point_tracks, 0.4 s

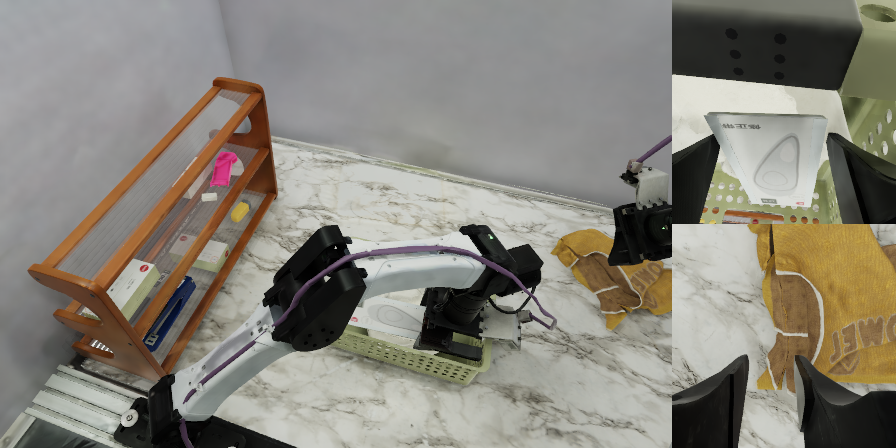R 529 56 793, -14 16 98, 97 -18 17, 35. L 164 183 785, -3 58 82, -25 79 -57, 80. Camera 753, 0 -66 -75
0: (683.4, 247.4, 0.676)
1: (610.1, 257.5, 0.789)
2: (635.7, 251.8, 0.798)
10: (441.0, 295.4, 0.687)
11: (422.2, 350.7, 0.756)
12: (429.5, 300.3, 0.813)

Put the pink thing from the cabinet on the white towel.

0: (683.5, 247.3, 0.676)
1: (609.9, 257.4, 0.789)
2: (636.0, 251.6, 0.798)
10: (443.0, 286.9, 0.669)
11: (424.1, 344.2, 0.739)
12: (431.4, 292.9, 0.795)
